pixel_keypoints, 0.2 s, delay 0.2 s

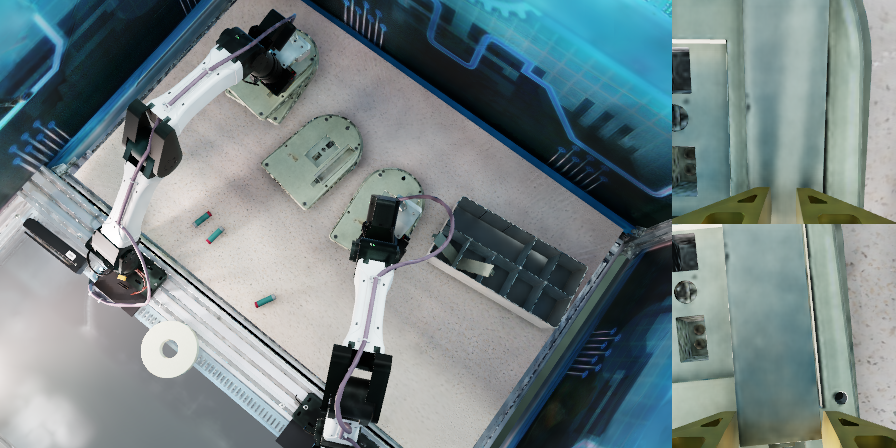R 118 25 1237, 25 -12 96, 81 57 -14, 29. L -125 -333 1297, 22 -1 98, 71 69 -15, 8. Camera 1281, 0 -22 -98

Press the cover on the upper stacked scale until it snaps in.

R545531505547511505562526505 L431274520449301519442292518
